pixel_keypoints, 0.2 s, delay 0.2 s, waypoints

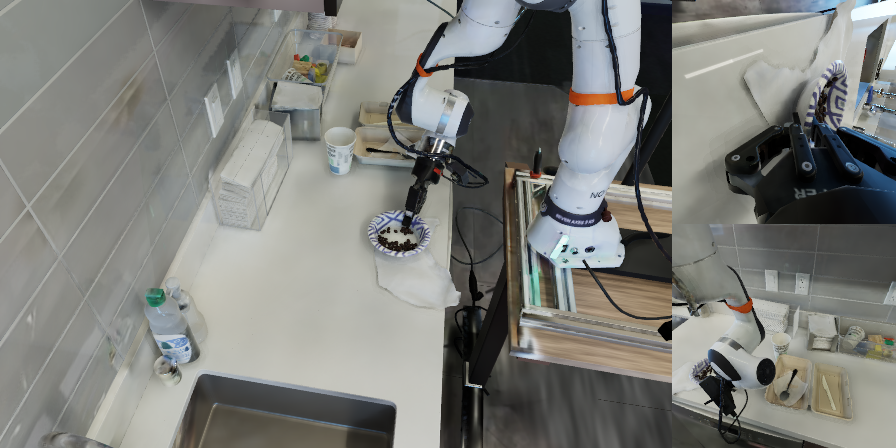R 184 -5 1324, -35 94 2, -30 -10 -95, 15. Camera 994, 0 -68 -73

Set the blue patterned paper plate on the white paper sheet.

R588431500572497502570495497
